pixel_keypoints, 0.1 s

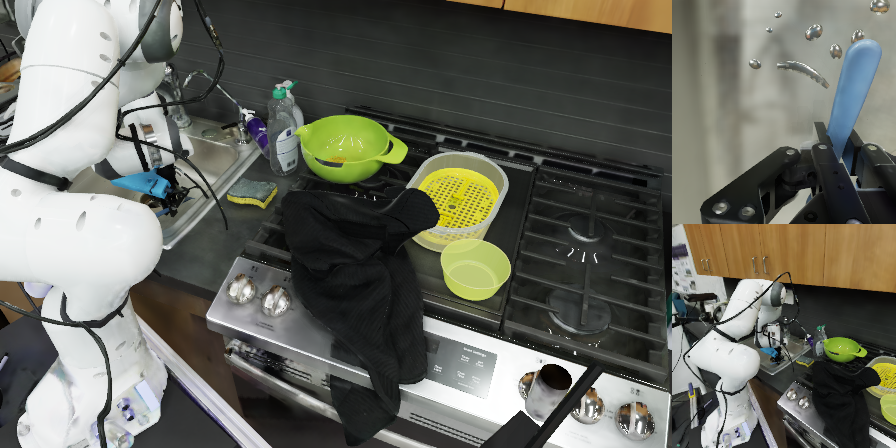R -423 -35 1380, -2 72 70, -94 -25 23, 15. Camera 816, 0 -75 -67

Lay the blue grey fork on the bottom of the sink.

R328432513343487513336484511
